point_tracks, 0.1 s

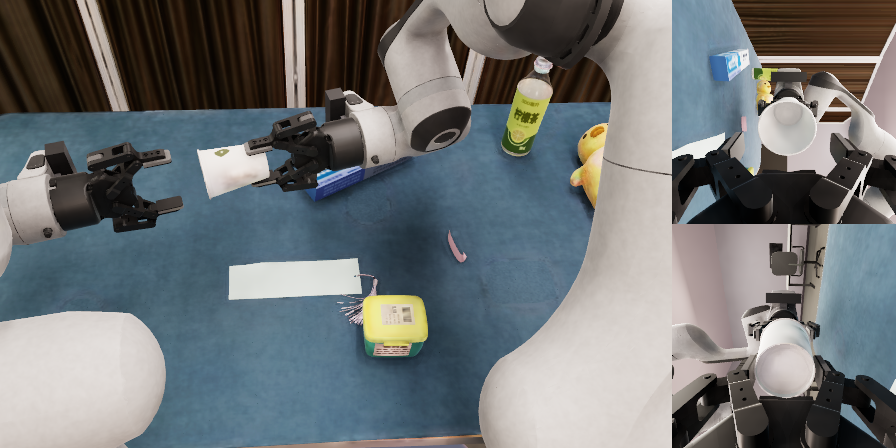R -116 -89 826, -95 25 -21, 0 64 77, 55. L -235 -62 802, 94 -23 24, 3 -65 -76, 85. Camera 747, 3 -65 -76
0: (334.6, 146.2, 0.851)
1: (254.9, 144.7, 0.797)
2: (260.2, 181.5, 0.855)
10: (84.5, 199.4, 0.774)
11: (164.9, 153.3, 0.762)
12: (179.1, 205.6, 0.842)

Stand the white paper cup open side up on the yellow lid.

0: (332.1, 146.1, 0.857)
1: (253.3, 143.2, 0.801)
2: (257.6, 180.5, 0.858)
10: (84.5, 199.4, 0.774)
11: (164.9, 153.3, 0.762)
12: (179.1, 205.6, 0.841)
